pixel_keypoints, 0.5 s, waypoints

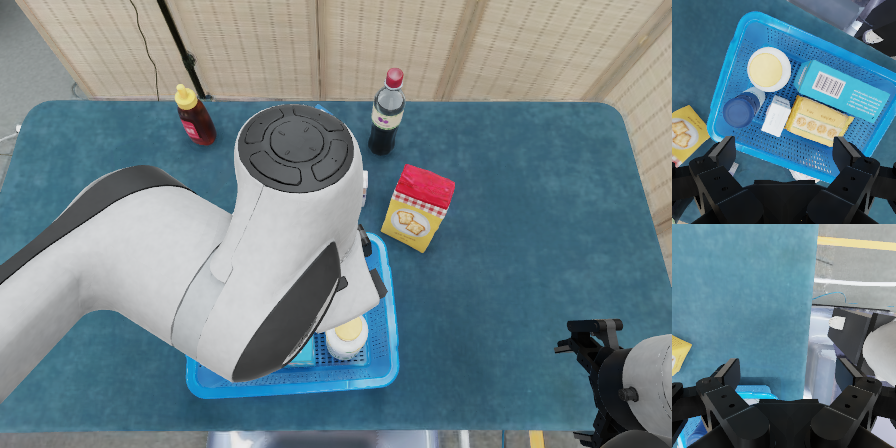R 276 193 501, -2 36 93, 6 93 -36, 85. L -29 72 563, -2 36 93, -90 40 -17, 85. Camera 855, 1 -36 -93

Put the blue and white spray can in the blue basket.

done
